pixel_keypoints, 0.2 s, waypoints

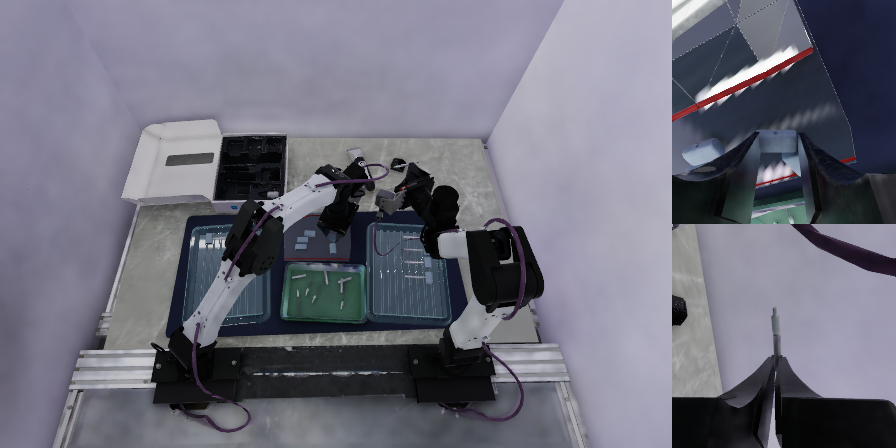R 199 -150 1000, -44 -74 51, 2 -57 -82, 4. L -8 28 1084, 4 39 92, 89 41 -21, 31. Camera 965, 3 -52 -86

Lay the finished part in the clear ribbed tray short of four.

R577485498545445489546439496 L479481420487510432481505426
